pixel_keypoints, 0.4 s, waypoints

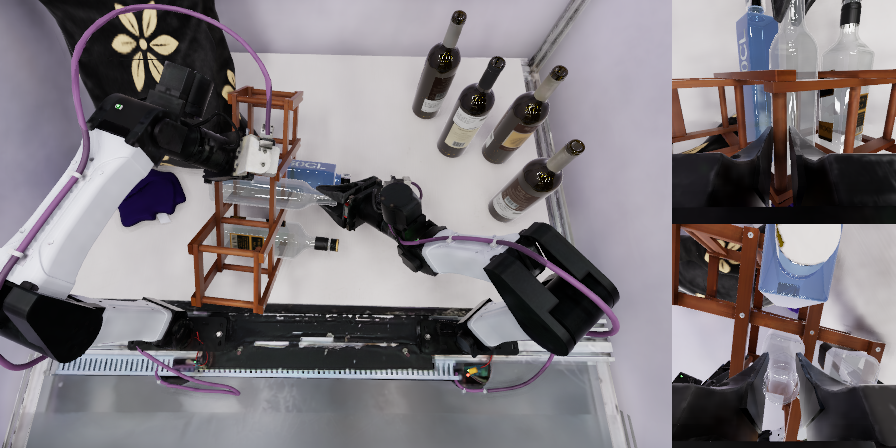R -24 -61 763, -70 -47 54, -5 79 62, 28. L -160 -96 680, 59 17 79, -12 99 -12, 12. Camera 830, 0 -33 -94

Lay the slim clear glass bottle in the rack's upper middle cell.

R531496502488451512488462490 L356391500413430501415415499
